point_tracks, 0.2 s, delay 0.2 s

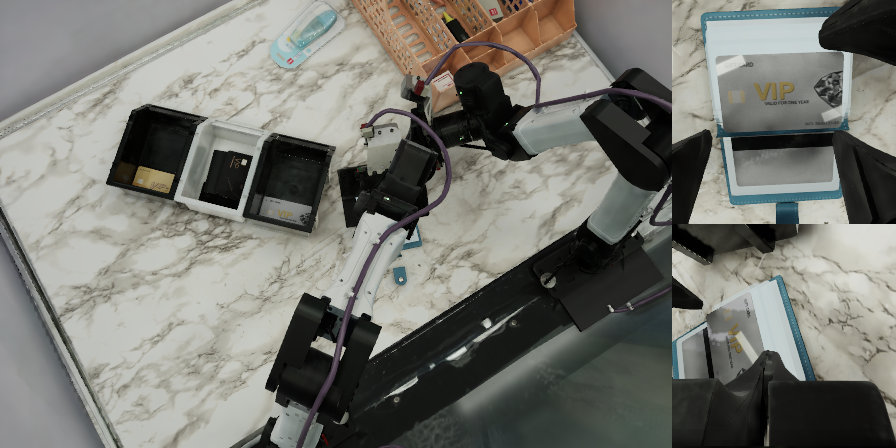R 108 -110 1086, -92 22 31, 7 -70 71, 0. L 79 -37 1064, -6 -28 96, 99 -17 2, 87. Camera 1062, 0 -25 -97
0: (461.9, 145.0, 1.048)
1: (395.9, 166.3, 1.079)
2: (395.9, 159.3, 1.093)
10: (391.4, 221.8, 0.949)
11: (410.9, 197.9, 1.065)
12: (351.2, 208.2, 1.063)

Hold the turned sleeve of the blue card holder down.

0: (460.2, 151.7, 1.058)
1: (395.1, 172.5, 1.091)
2: (395.4, 165.6, 1.105)
10: (398.6, 220.0, 0.951)
11: (413.0, 195.4, 1.069)
12: (353.8, 207.4, 1.062)
